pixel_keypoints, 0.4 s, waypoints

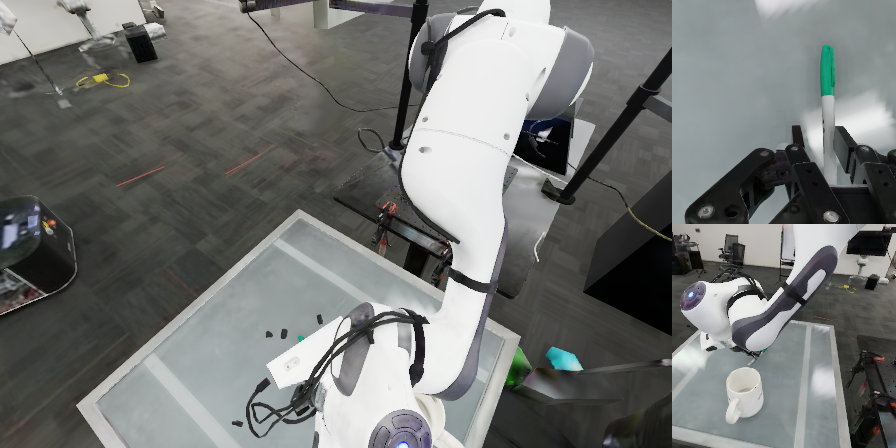R -40 302 613, -30 24 92, 83 -41 38, 32. Camera 686, 0 -65 -76

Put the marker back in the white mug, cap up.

R481685526471718502490698497
